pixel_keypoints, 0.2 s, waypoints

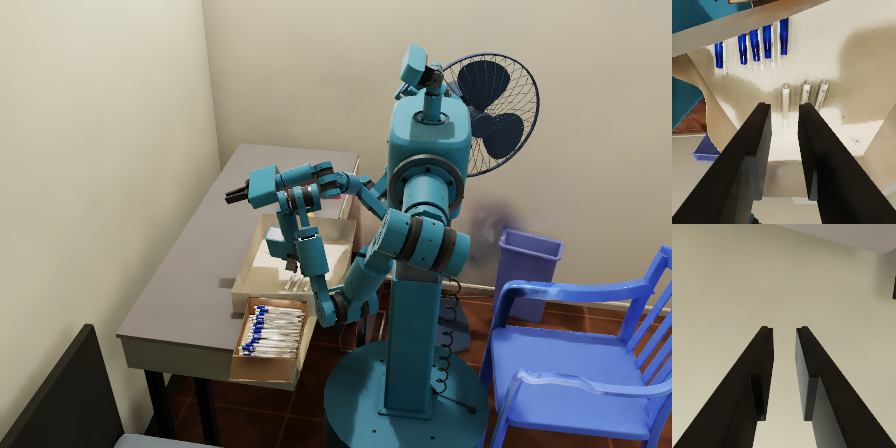R -317 -79 1943, -94 29 16, 6 62 -78, 14. L -106 129 1865, 9 62 78, -96 -16 24, 17. Camera 1290, 0 -83 -56

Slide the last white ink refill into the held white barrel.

R432443500396457498395465502 L458529499457565499468568499
